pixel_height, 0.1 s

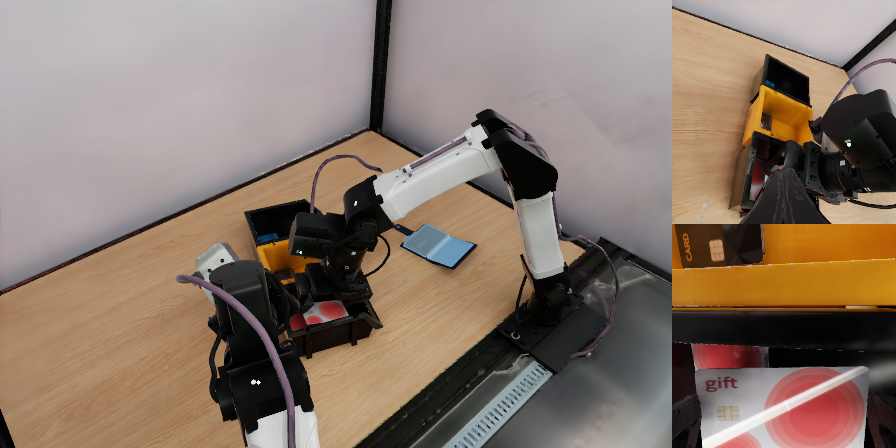R -22 739 651, -26 96 10, 92 22 33, 84. L -113 537 507, -12 36 93, 78 -54 31, 0. Camera 796, 0 64 77, 100 0 0

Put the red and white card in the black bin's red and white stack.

R325308045502500499496 L255287256499499500501
